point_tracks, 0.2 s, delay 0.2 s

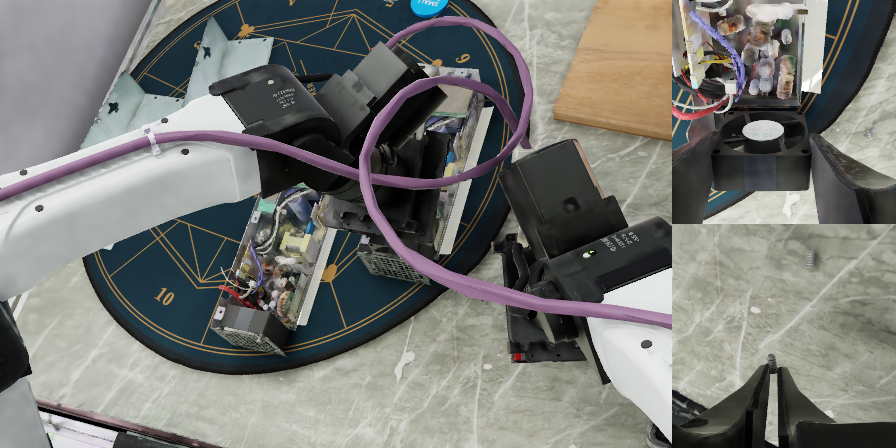R 165 102 642, -3 16 99, 100 -3 4, 5. L 64 2 732, 40 11 91, 90 15 -41, 54. Camera 701, -31 -46 -83
0: (573.8, 340.7, 0.523)
1: (511.1, 341.7, 0.641)
2: (539.2, 340.6, 0.642)
10: (354.6, 211.0, 0.623)
11: (435.9, 231.6, 0.716)
12: (366.1, 220.5, 0.747)

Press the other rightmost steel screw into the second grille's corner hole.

0: (573.6, 340.8, 0.523)
1: (513.9, 341.7, 0.641)
2: (536.5, 340.7, 0.642)
10: (357.6, 220.7, 0.634)
11: (430.8, 238.8, 0.730)
12: (373.4, 229.4, 0.756)
